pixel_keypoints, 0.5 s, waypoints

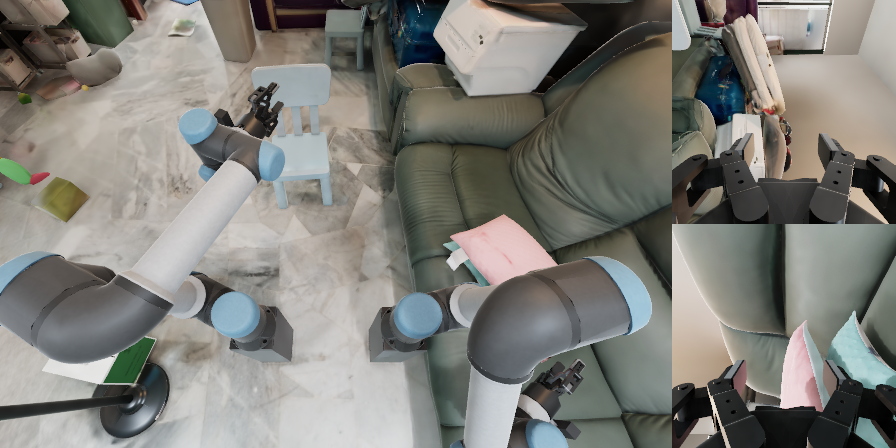R 625 381 796, 79 -53 30, 0 49 87, 68. L -165 -351 821, 46 -82 34, -3 -39 -92, 58. Camera 1494, 0 -49 -87

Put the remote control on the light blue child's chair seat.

R706759498742709504721713495 L410358490430296497436326488
